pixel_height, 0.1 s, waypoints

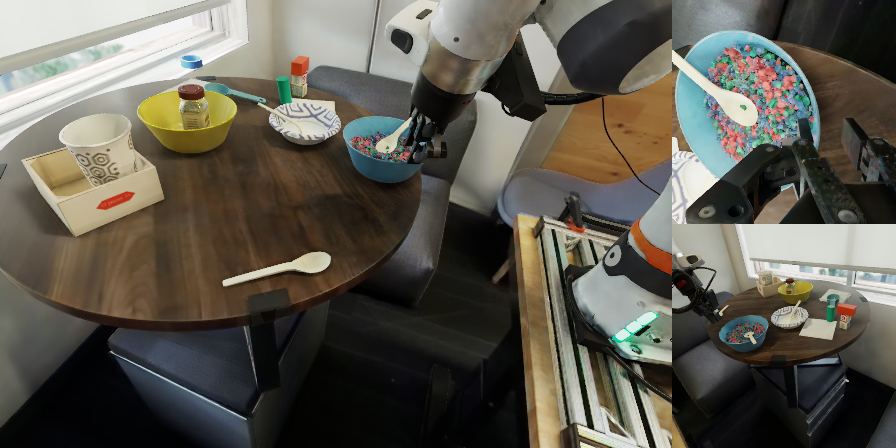R 154 277 500, 1 90 43, 7 43 -90, 30. Camera 379, 7 67 74, 99 -10 0

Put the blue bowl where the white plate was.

R410150104501496504499
